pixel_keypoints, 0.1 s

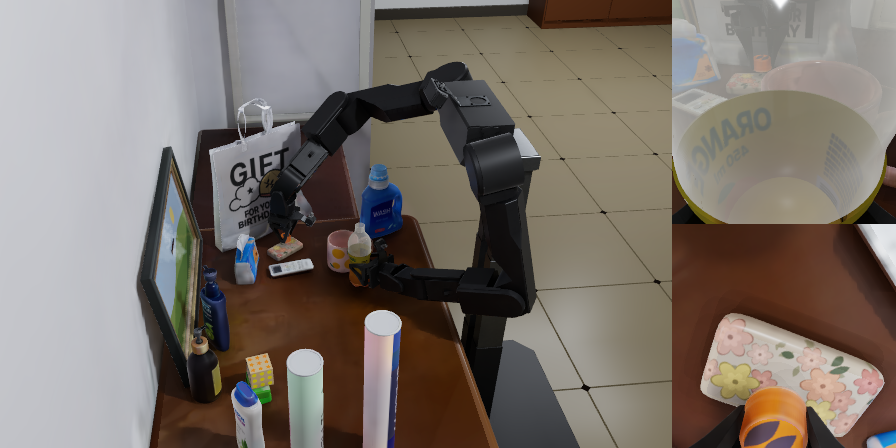R -160 40 2176, 0 82 57, -41 52 -75, 32. L 69 112 2025, -72 -26 64, 69 -41 60, 60. Camera 1312, 0 -83 -56

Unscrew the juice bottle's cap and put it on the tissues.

R448474496451520491448525501 L555576500528552494518562506
